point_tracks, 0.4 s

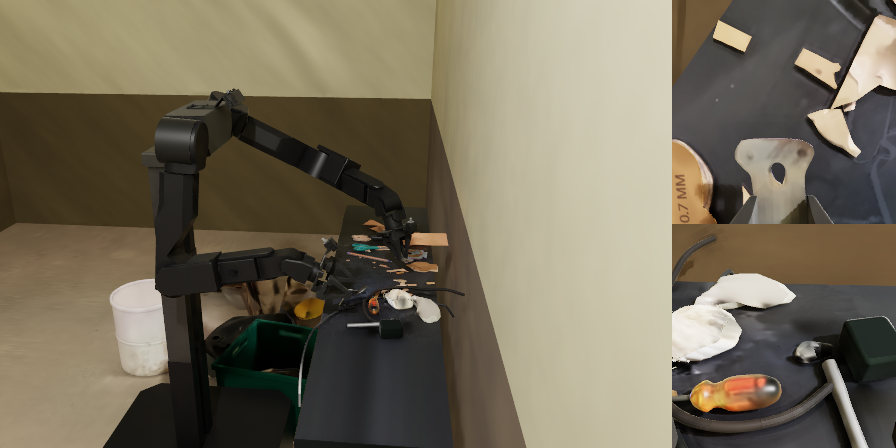R 33 166 1628, 92 39 3, -10 32 -94, 99. L 203 99 1877, 27 96 8, -84 28 -46, 21. Camera 803, 0 -94 -34
0: (307.0, 268.8, 1.624)
1: (350.2, 277.3, 1.684)
2: (346.7, 295.7, 1.572)
10: (391.8, 218.6, 1.867)
11: (396.7, 258.2, 1.868)
12: (407.3, 254.1, 1.887)

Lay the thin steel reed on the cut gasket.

10: (392.9, 217.1, 1.911)
11: (399.0, 255.3, 1.915)
12: (407.1, 251.7, 1.935)
